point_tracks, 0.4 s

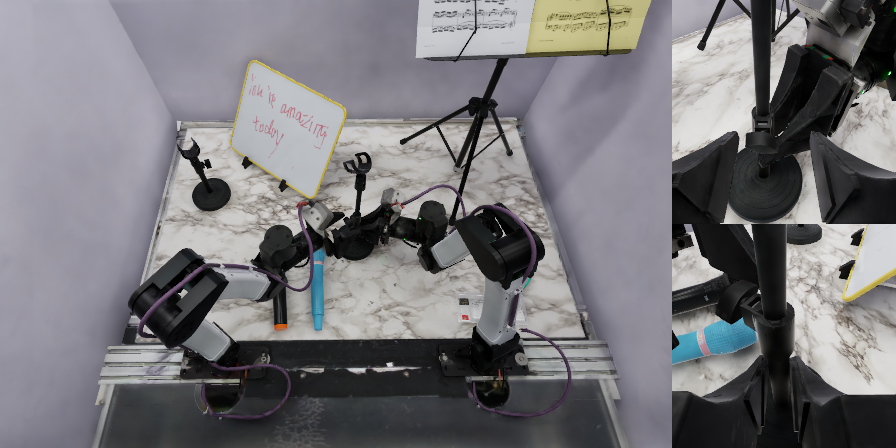R 52 4 982, -97 -21 14, 25 -84 48, 16. L 28 -1 913, 80 -54 27, 60 65 -47, 57. Camera 949, -1 -50 -87
0: (402.3, 235.6, 0.965)
1: (354.5, 231.5, 0.973)
2: (357.6, 219.9, 0.991)
10: (306.5, 251.6, 0.881)
11: (357.6, 234.4, 0.895)
12: (337.9, 213.4, 0.931)

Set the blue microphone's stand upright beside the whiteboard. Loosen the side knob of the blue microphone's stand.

0: (403.0, 242.4, 0.975)
1: (356.4, 237.9, 0.994)
2: (358.0, 231.7, 1.005)
10: (305.3, 253.1, 0.883)
11: (353.2, 238.5, 0.929)
12: (338.0, 211.3, 0.909)
